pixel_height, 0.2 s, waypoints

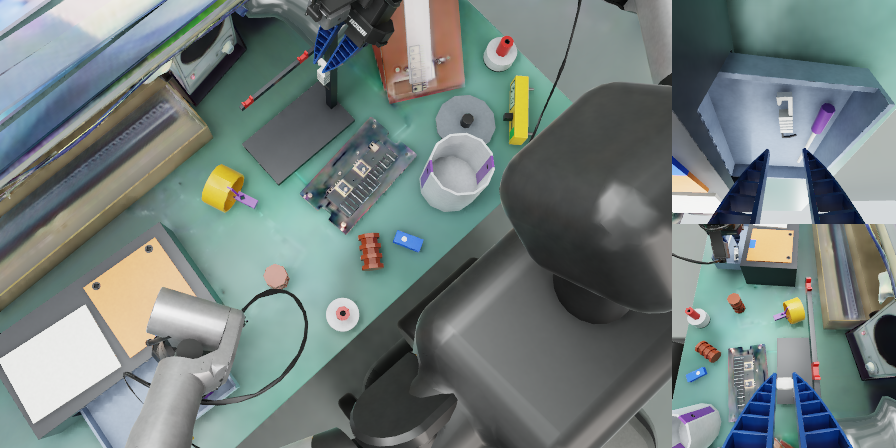R -16 885 424, -48 77 -43, -67 0 74, 15. L -269 1120 -49, -29 91 -30, 73 0 -69, 32. Camera 1202, 0 98 19, 100 0 0

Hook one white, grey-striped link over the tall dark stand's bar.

R326060316501500500485 L180377082500500500501
